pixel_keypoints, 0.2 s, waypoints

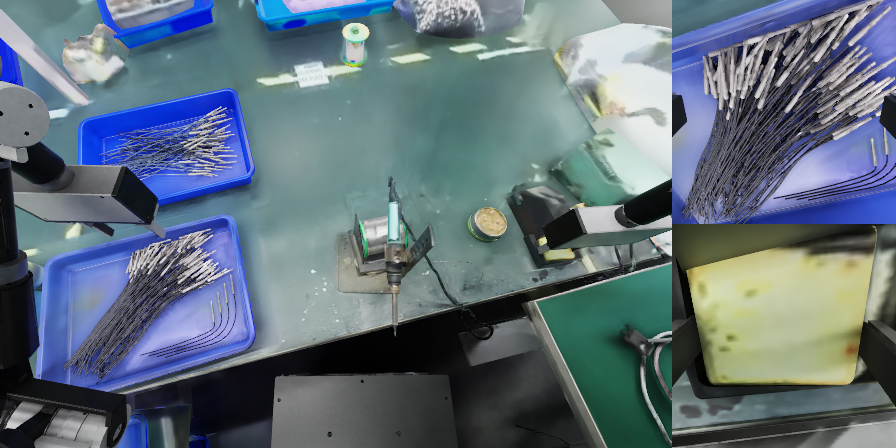R 453 50 643, -1 37 93, 100 -7 3, 61. L -344 12 536, -1 42 91, 100 2 0, 82. Camera 638, 0 -39 -92

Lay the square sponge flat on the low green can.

R767505501704539500737536500 L249458501329512501269510501
